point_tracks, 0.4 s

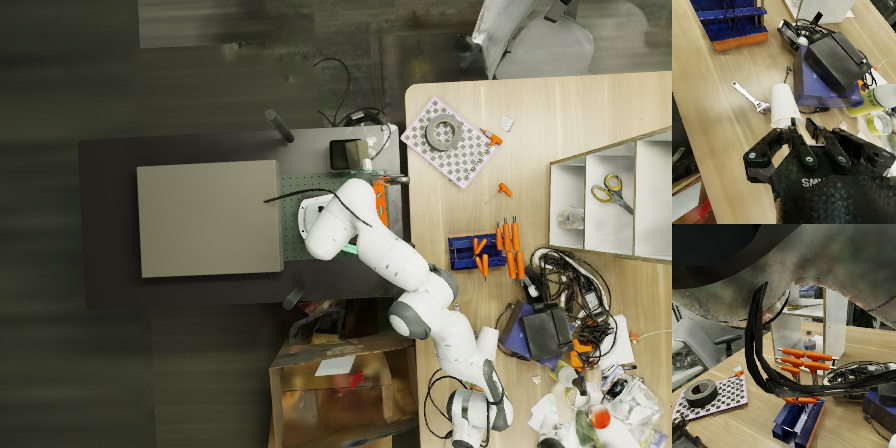R 518 496 1844, 42 -46 78, 88 41 -23, 21. Camera 1996, -4 1 -100
0: (480.5, 394.3, 1.750)
1: (482.2, 366.6, 1.849)
2: (493.4, 372.2, 1.839)

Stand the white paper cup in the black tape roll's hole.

0: (483.2, 392.9, 1.755)
1: (484.0, 364.7, 1.853)
2: (495.2, 370.1, 1.845)
